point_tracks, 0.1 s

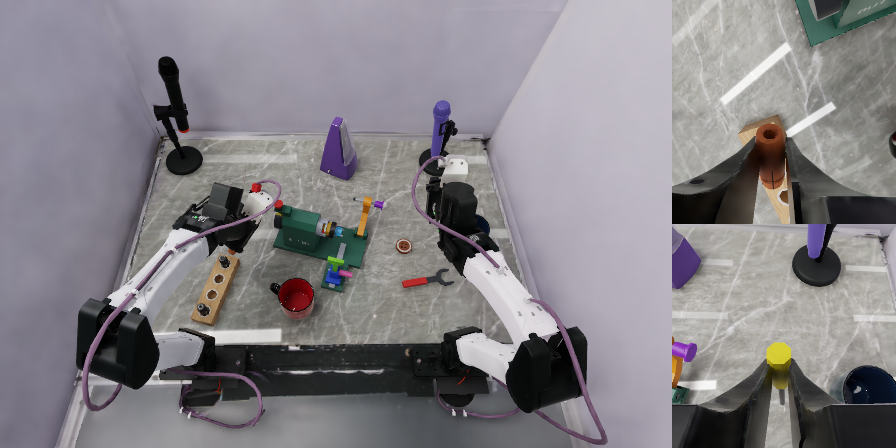R 249 -76 923, 3 -63 77, 100 -3 -6, 15. L -239 34 943, 16 0 99, 79 60 -13, 22. Camera 978, 3 -51 -86
0: (445.2, 224.0, 0.830)
1: (428.5, 193.8, 0.924)
2: (442.9, 193.3, 0.922)
10: (220.1, 239.1, 0.824)
11: (248.6, 242.3, 0.940)
12: (236.2, 232.5, 0.945)

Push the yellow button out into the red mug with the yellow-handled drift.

0: (453.9, 221.0, 0.842)
1: (448.7, 191.0, 0.934)
2: (456.9, 191.4, 0.929)
10: (214.4, 226.4, 0.840)
11: (240.7, 234.7, 0.955)
12: (235.8, 229.4, 0.959)
